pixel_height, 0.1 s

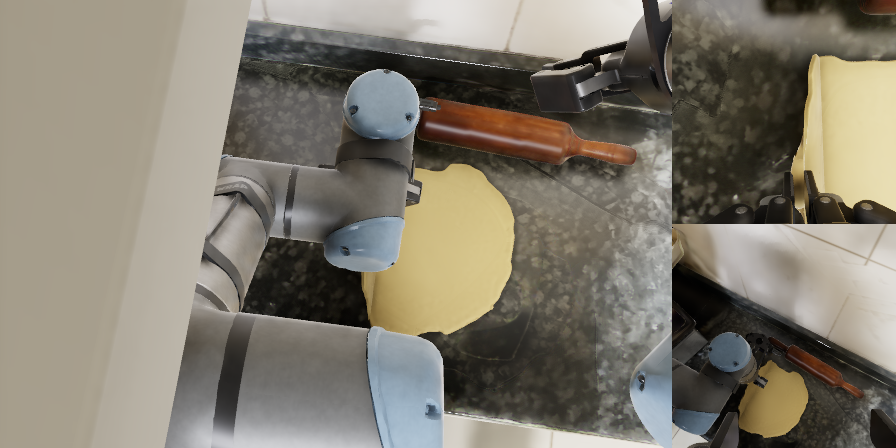R 202 717 367, -18 88 45, 93 0 38, 88. L 37 1265 439, -3 100 0, 98 3 -18, 10. Camera 1336, 0 95 31, 100 0 0

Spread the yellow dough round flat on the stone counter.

L360207062499502499499
